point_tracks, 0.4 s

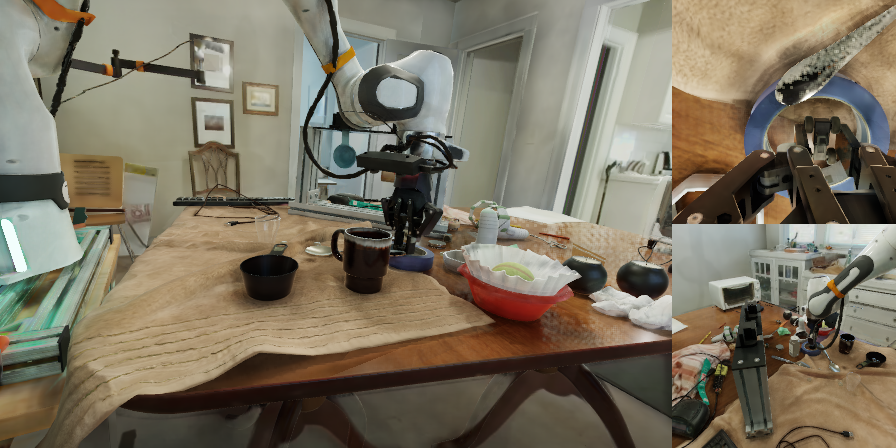R 135 43 654, -10 97 21, -60 -23 77, 24. Camera 210, 8 -97 -22
0: (412.8, 185.4, 0.629)
1: (412.6, 248.9, 0.637)
2: (395.8, 242.8, 0.671)

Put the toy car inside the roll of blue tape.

0: (415.7, 194.6, 0.634)
1: (419.0, 258.5, 0.638)
2: (397.0, 250.0, 0.682)
